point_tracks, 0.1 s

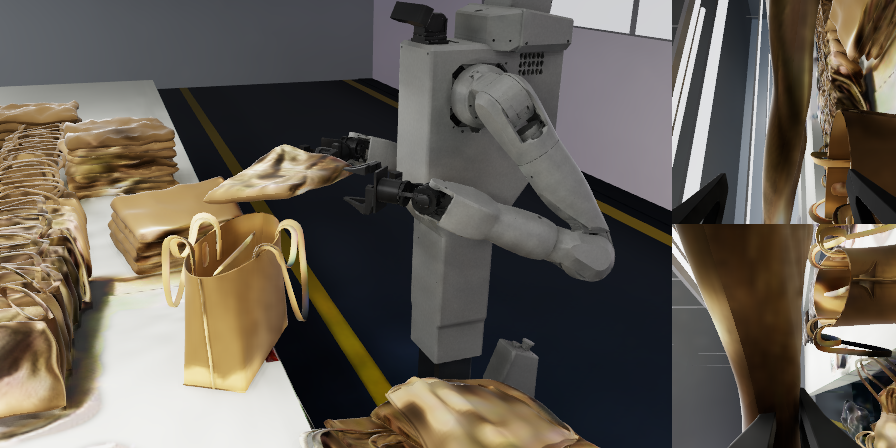R -53 -167 2010, -48 28 -83, -1 95 32, 12. L 30 -98 1799, -88 -17 44, -1 94 35, 73. Camera 909, 0 -94 -34
0: (337.3, 154.4, 2.110)
1: (316.5, 157.4, 2.005)
2: (316.5, 168.8, 2.015)
10: (393.2, 191.4, 1.745)
11: (348.2, 202.1, 1.815)
12: (348.6, 165.7, 1.782)

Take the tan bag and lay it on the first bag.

0: (337.3, 154.4, 2.110)
1: (316.4, 159.5, 2.007)
2: (316.4, 166.7, 2.013)
10: (382.4, 190.2, 1.755)
11: (338.0, 198.7, 1.823)
12: (338.2, 166.9, 1.794)
